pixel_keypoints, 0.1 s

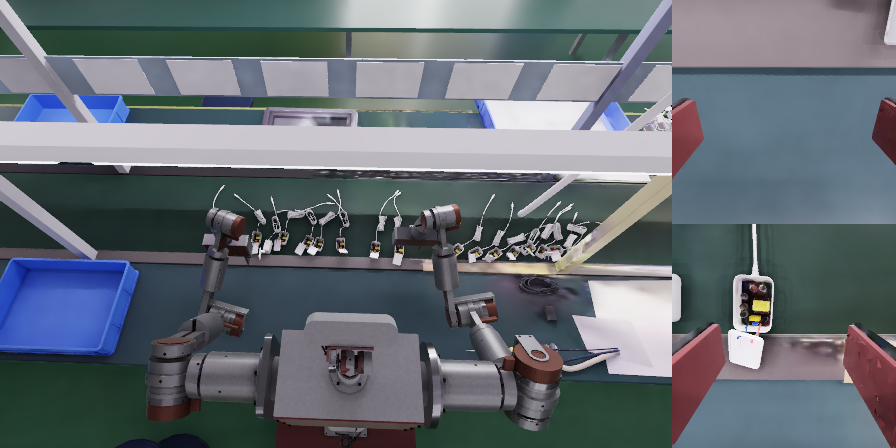R 277 80 1438, 2 30 95, 100 3 -3, 59. L -375 135 1440, 0 52 86, 100 3 -2, 84. Camera 1393, -2 -50 -86

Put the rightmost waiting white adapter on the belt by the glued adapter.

R572516515558529513576529514 L393531500414554500387553500
